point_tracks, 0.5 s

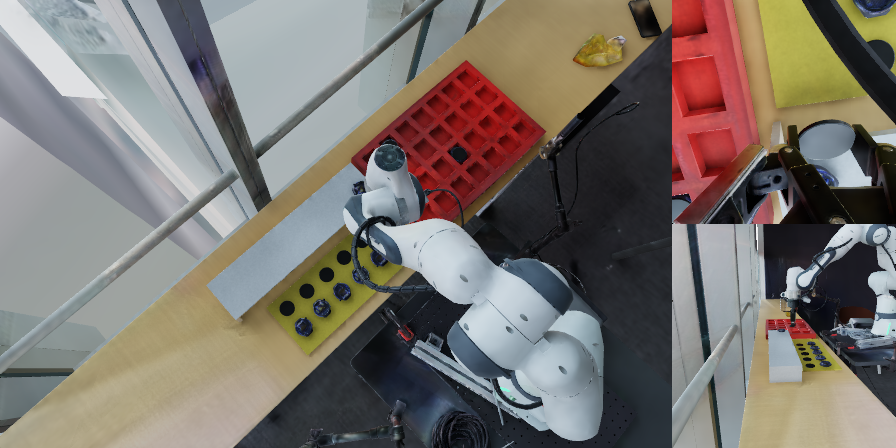R 113 -54 1419, -1 27 96, -82 54 -16, 44. Camera 1466, 1 -28 -96
0: (379.7, 190.6, 1.303)
1: (384.9, 198.9, 1.424)
2: (366.6, 211.0, 1.414)

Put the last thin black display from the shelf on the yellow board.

0: (386.7, 208.7, 1.351)
1: (385.6, 219.0, 1.468)
2: (379.2, 223.3, 1.464)
